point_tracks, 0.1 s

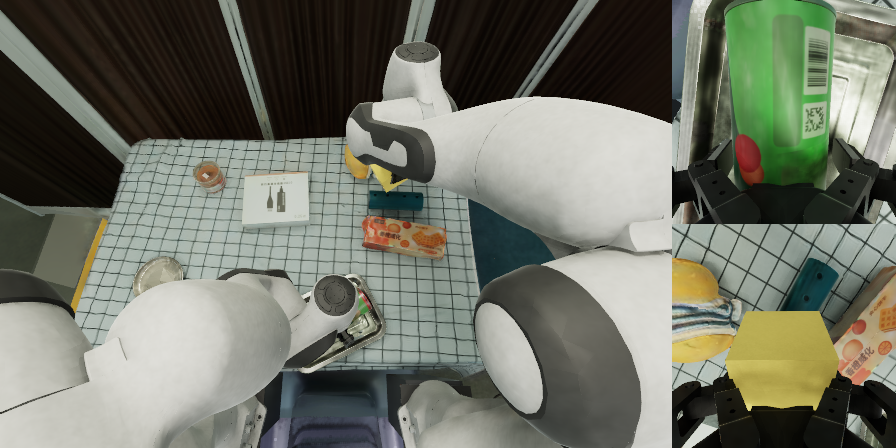R 133 -141 781, 1 41 91, 44 82 -37, 57. L -12 256 787, -3 43 90, -60 -73 33, 85. Camera 841, -1 -41 -91
0: (395.2, 138.3, 0.671)
1: (380.0, 158.3, 0.795)
2: (395.2, 180.8, 0.766)
10: (332.5, 314.9, 0.678)
11: (319.8, 305.7, 0.804)
12: (343.7, 339.5, 0.769)

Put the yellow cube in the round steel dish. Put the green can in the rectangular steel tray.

0: (395.3, 138.3, 0.671)
1: (383.9, 164.0, 0.787)
2: (391.2, 174.7, 0.774)
10: (332.8, 312.1, 0.643)
11: (319.6, 302.9, 0.768)
12: (344.6, 338.3, 0.734)
